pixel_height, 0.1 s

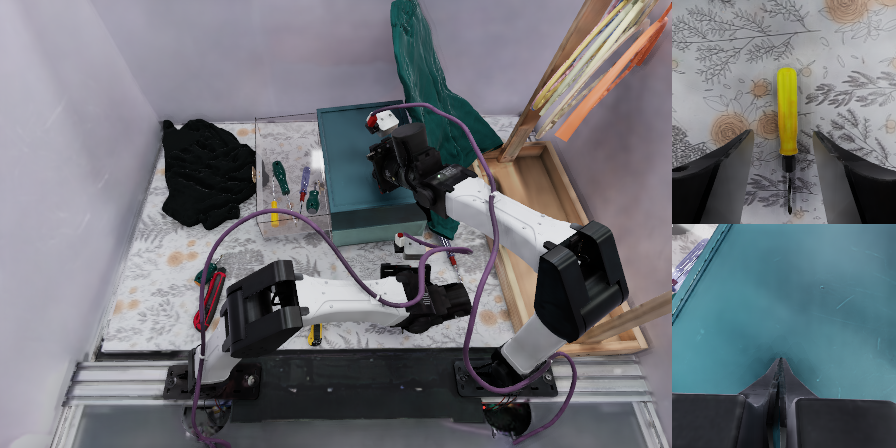R 69 670 542, -44 52 73, 85 -2 53, 0. L 118 799 308, -1 70 71, 100 1 0, 46. Camera 853, -3 85 52, 100 3 0

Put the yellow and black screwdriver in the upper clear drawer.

R377184156490499495500 L400293026499499498499
